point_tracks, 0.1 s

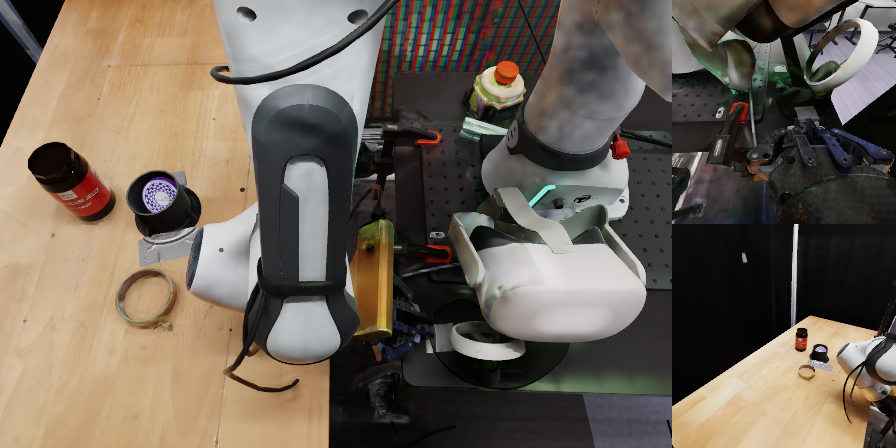R 125 148 623, 81 32 49, -8 89 -46, 19. Camera 621, 0 -46 -89
0: (357.6, 307.7, 0.564)
1: (422.3, 313.3, 0.632)
2: (422.8, 340.3, 0.614)

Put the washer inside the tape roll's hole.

0: (353.8, 303.4, 0.554)
1: (420.3, 315.6, 0.617)
2: (420.5, 329.5, 0.608)
